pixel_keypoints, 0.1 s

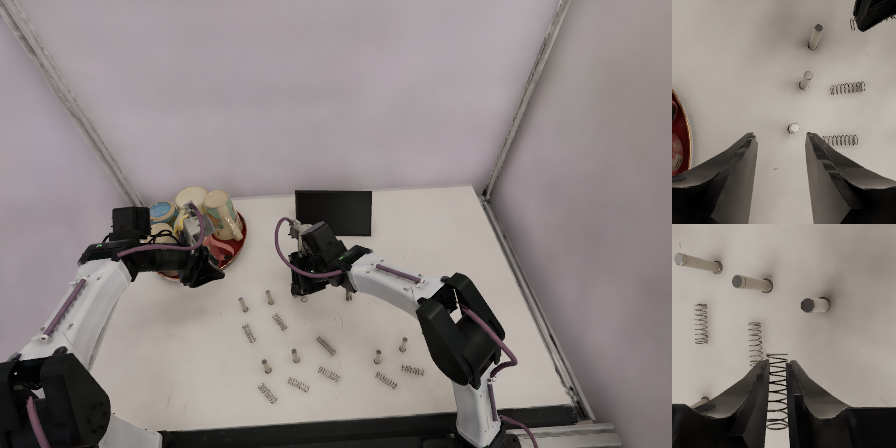R -96 158 875, -60 21 77, 75 -18 63, 14. L -271 98 811, 73 3 68, 52 61 -59, 37. Camera 859, -3 -66 -75

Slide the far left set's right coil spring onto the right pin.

R486578492459591504466591491 L327568500388579497379550502
